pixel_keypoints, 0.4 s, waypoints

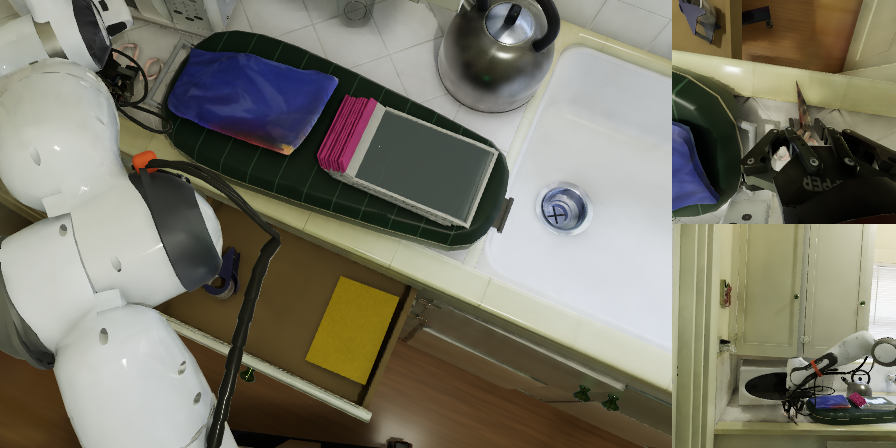R -385 -231 1084, 2 30 95, -96 -27 10, 42. Camera 997, 0 -28 -96

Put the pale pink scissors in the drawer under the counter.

R255242508299305508263291507
